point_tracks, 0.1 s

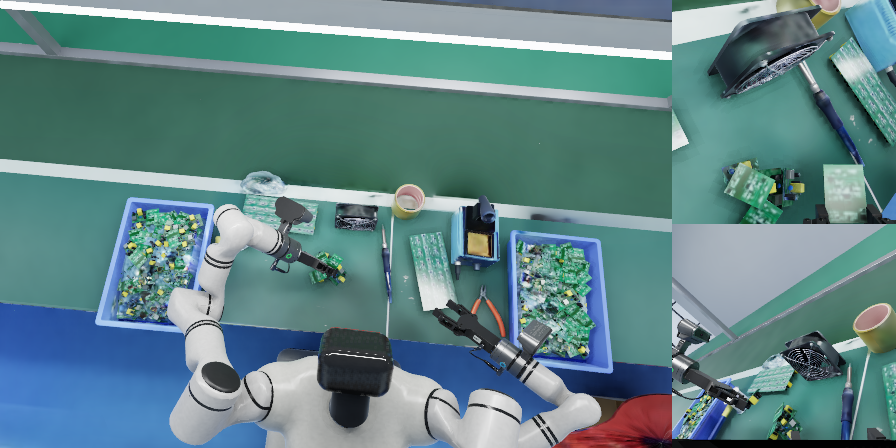R 266 207 985, -69 -51 52, 67 -15 73, 62. L -23 115 1050, 57 36 74, 66 33 -67, 35. Camera 1166, 1 -31 -95
0: (489.5, 342.2, 0.922)
1: (437.5, 314.9, 0.955)
2: (453.4, 304.6, 1.015)
10: (297.3, 254.5, 0.962)
11: (334.3, 272.8, 1.031)
12: (320.5, 264.3, 1.069)

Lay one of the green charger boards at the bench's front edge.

0: (472.9, 338.4, 0.936)
1: (422.0, 313.9, 0.950)
2: (432.9, 304.4, 1.020)
10: (292.1, 255.5, 0.963)
11: (330.2, 270.5, 1.031)
12: (324.9, 270.3, 1.045)
